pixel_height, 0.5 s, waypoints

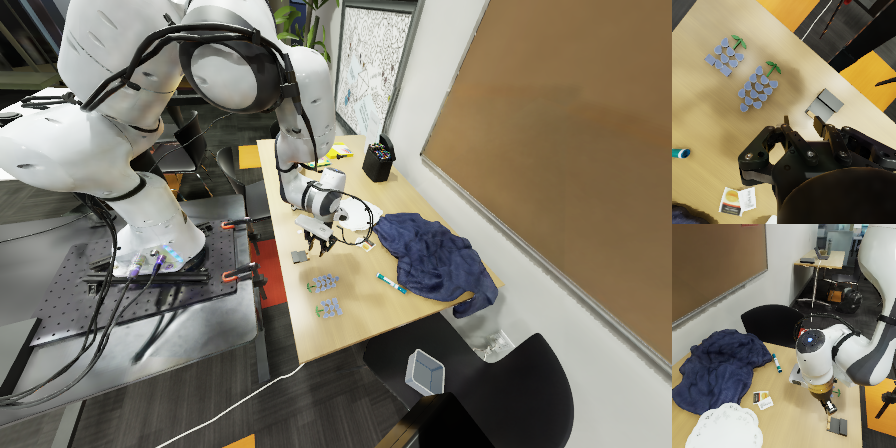R -11 691 490, -14 96 -26, -86 2 52, 49. Camera 754, 7 73 68, 99 -10 0

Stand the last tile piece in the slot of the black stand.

R304231065461431502501
